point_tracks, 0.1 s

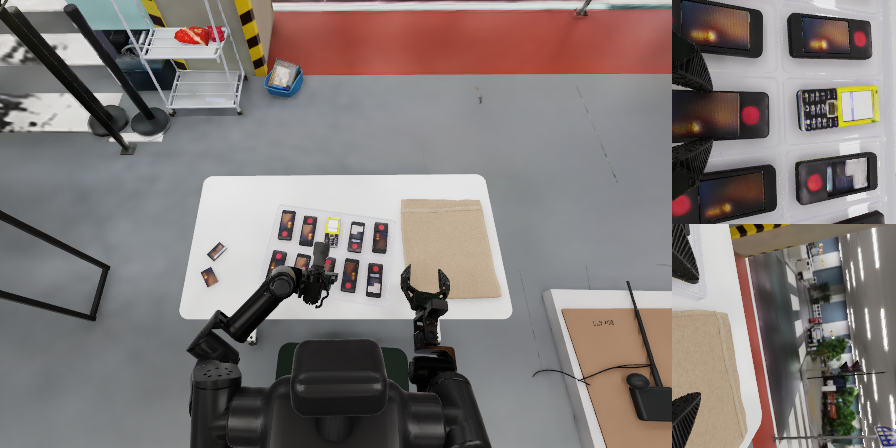R 297 128 1150, 13 -85 52, 98 17 4, 95. L -41 177 1242, 11 -1 99, 98 17 -10, 44. Camera 1243, -2 -42 -91
0: (424.8, 296.4, 1.088)
1: (407.9, 259.3, 1.148)
2: (441.2, 265.1, 1.152)
10: (319.7, 278.6, 1.123)
11: (333.3, 274.5, 1.239)
12: (316.2, 271.3, 1.245)

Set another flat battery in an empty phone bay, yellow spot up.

10: (320.3, 280.3, 1.132)
11: (332.6, 276.0, 1.249)
12: (317.4, 273.1, 1.254)
